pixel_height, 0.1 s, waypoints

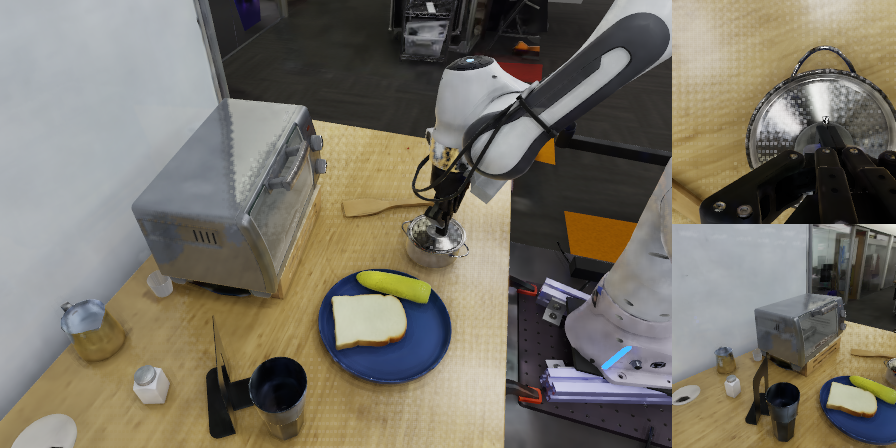R 223 577 610, 5 100 -3, -65 1 -76, 3. Camera 653, 0 68 74, 100 0 0

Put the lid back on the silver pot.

R441230073499500501497
